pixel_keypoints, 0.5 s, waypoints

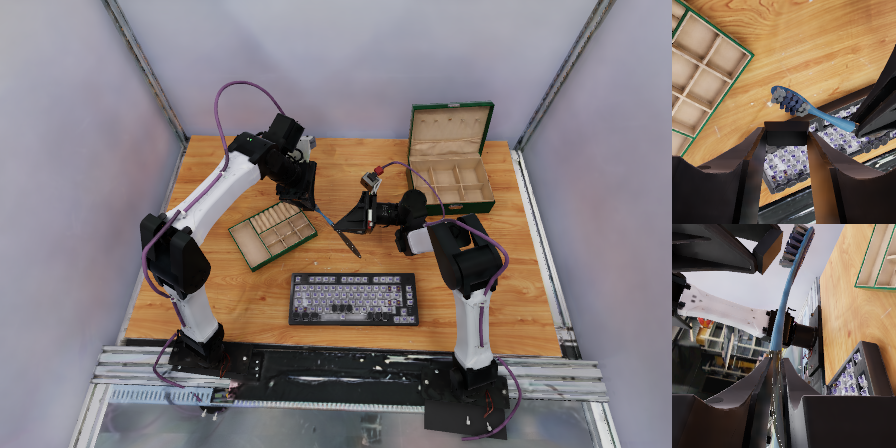R 7 2 925, -100 -6 -2, -4 25 97, 8. L -73 -54 918, 40 23 89, 90 7 -42, 30. Camera 954, -3 -51 -86

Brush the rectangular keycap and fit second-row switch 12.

R550505500503500504502502496 L451439482483464485476462474
